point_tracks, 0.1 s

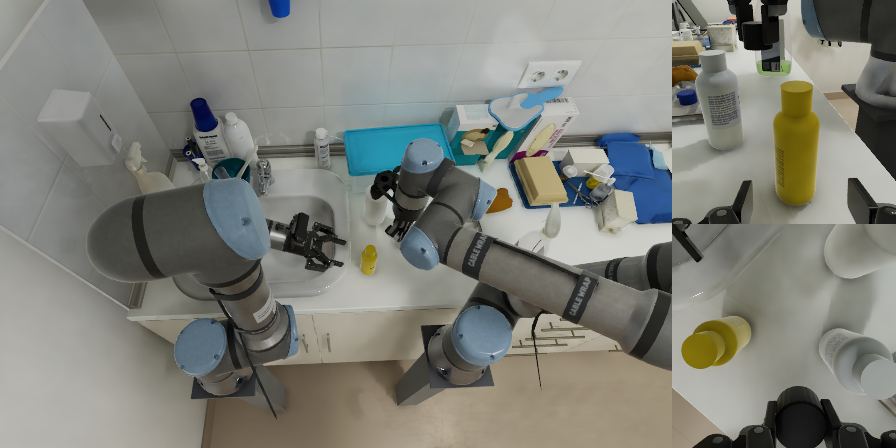R 175 25 979, 1 52 85, 68 -63 37, 33. L 18 84 1042, 94 28 22, -13 85 -51, 67. Camera 1015, -1 -52 -85
0: (407.9, 208.4, 0.876)
1: (394.8, 239.6, 0.969)
2: (406.9, 227.0, 0.989)
10: (302.3, 242.4, 1.015)
11: (340.4, 267.3, 1.019)
12: (344.1, 240.2, 1.064)

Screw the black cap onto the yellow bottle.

0: (399.9, 210.0, 0.870)
1: (391.4, 237.2, 0.969)
2: (396.0, 232.4, 0.976)
10: (302.3, 242.4, 1.015)
11: (340.5, 267.4, 1.019)
12: (344.1, 240.2, 1.064)
